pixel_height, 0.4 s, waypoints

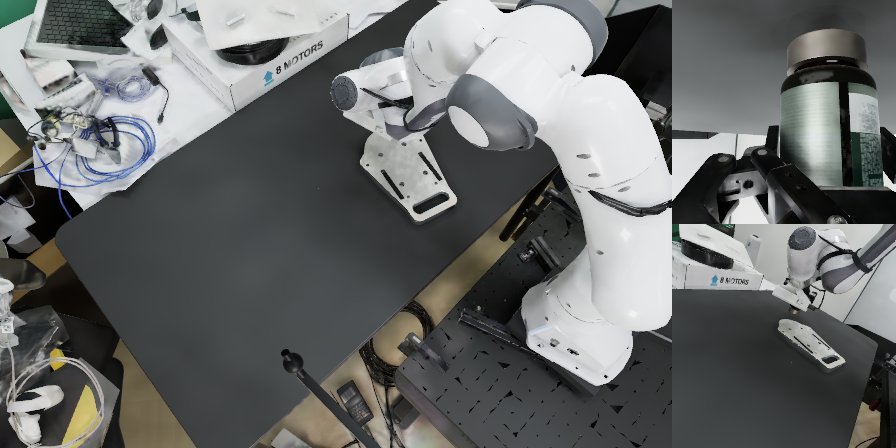R 175 939 894, 47 61 64, -81 1 58, 65. Camera 1034, 0 89 46, 100 0 0

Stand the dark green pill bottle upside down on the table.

R403088077508499495460
